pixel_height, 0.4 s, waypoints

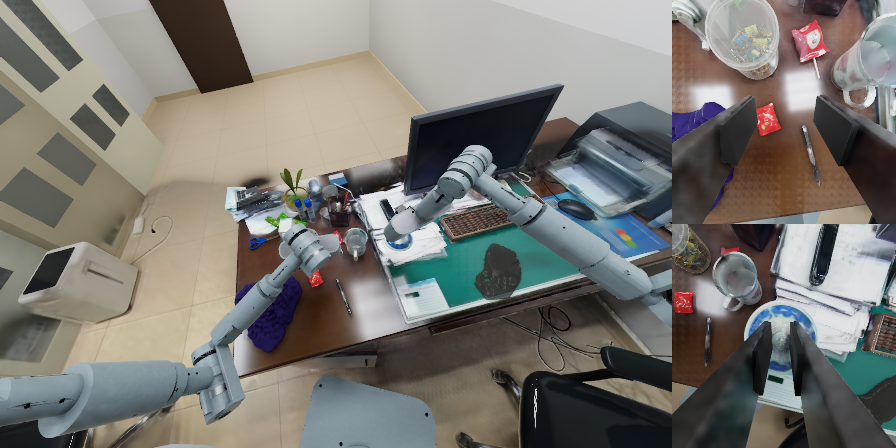R 124 592 383, -15 94 31, 89 0 46, 17. L -133 666 363, -2 94 34, 100 -1 9, 58. Base. Head 14 54. Camera 777, -9 80 59, 99 12 0

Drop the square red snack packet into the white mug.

R399234186500500500494 L309268080463462491499 B500500500 E500499
